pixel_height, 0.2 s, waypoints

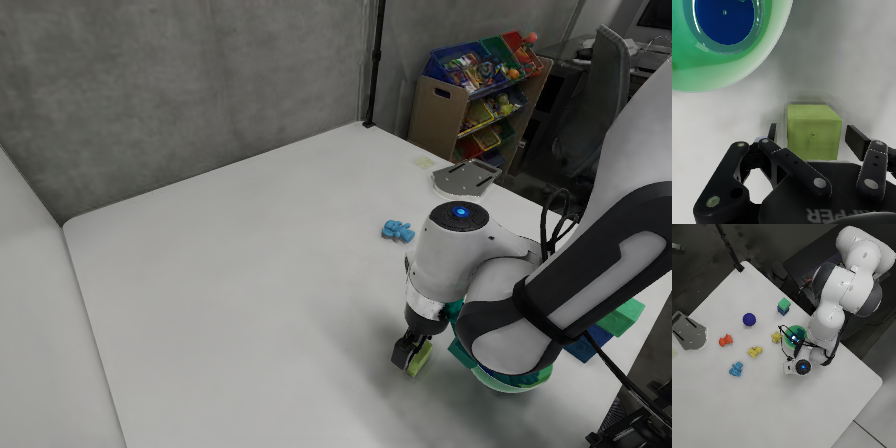R 164 600 316, 2 100 -1, -68 0 -73, 81. Camera 641, 1 66 75, 100 -2 0

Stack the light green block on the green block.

R413349040501499502499
